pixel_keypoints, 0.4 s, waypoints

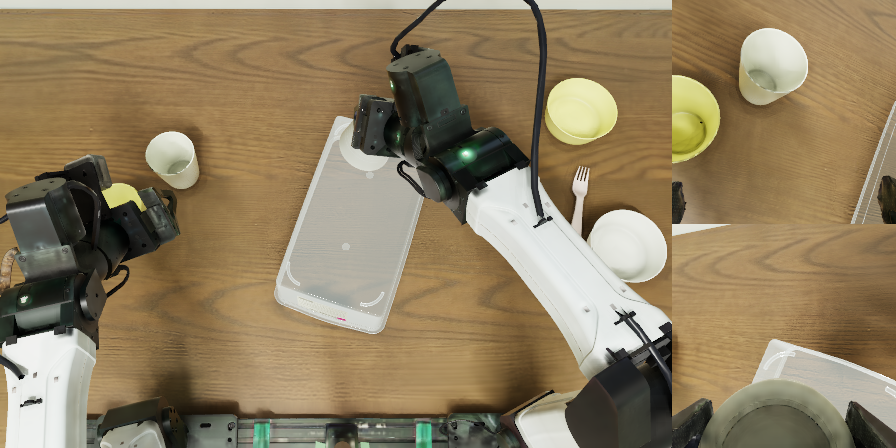R 61 -144 753, -29 -37 88, 95 3 32, 62. L -261 -18 747, 10 -43 90, 91 -32 -25, 92. Camera 889, 1 -32 -95

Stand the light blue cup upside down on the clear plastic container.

R563371517518338533573334505 L260562553324490569244524530
